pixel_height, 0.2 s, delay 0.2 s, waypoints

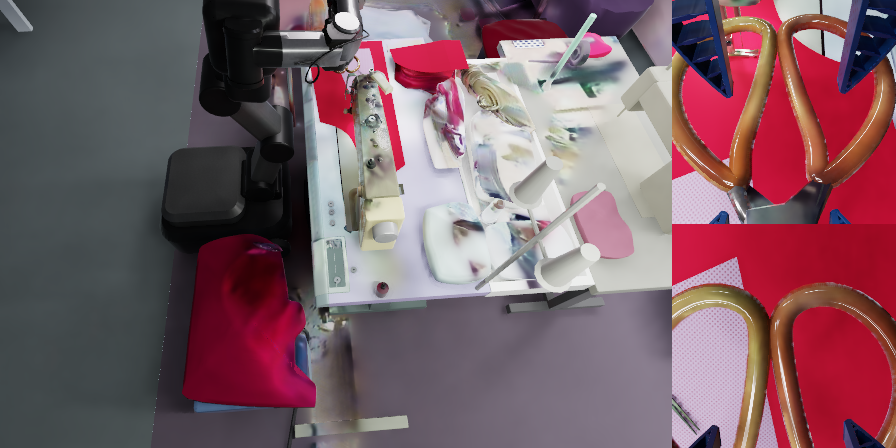R 42 999 1196, 2 100 1, -99 2 -16, 51. L 37 1015 1268, 10 53 -84, -99 -1 -12, 40. Camera 1175, 1 90 44, 100 -1 0

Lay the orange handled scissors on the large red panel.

R339049221511501492499 L336053099497482501460
